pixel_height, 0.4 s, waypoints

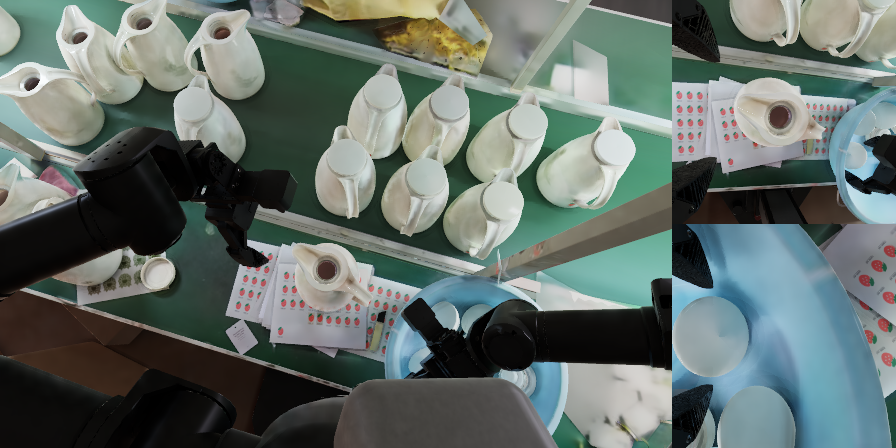R 204 983 -65, -5 100 -7, 80 8 60, 92. L -108 746 169, 36 91 -20, -25 -11 -96, 92. Camera 1035, 0 97 25, 100 0 0

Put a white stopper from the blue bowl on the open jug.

R425363031500500500499 L277238288500500500501
